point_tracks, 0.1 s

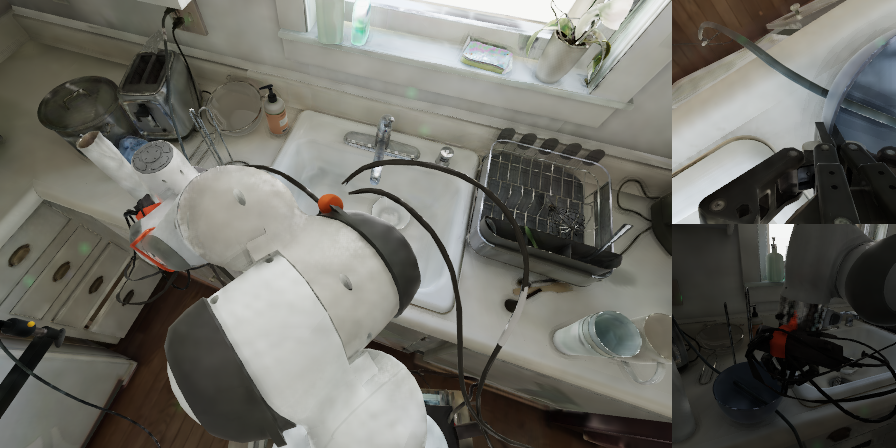R -345 0 839, -11 33 94, -64 -75 19, 3. Camera 815, 0 -45 -89
0: (193.9, 206.9, 0.726)
1: (210.4, 227.1, 0.837)
2: (205.5, 220.6, 0.841)

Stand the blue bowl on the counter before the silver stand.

0: (194.1, 206.9, 0.724)
1: (210.4, 226.7, 0.835)
2: (206.2, 221.1, 0.839)
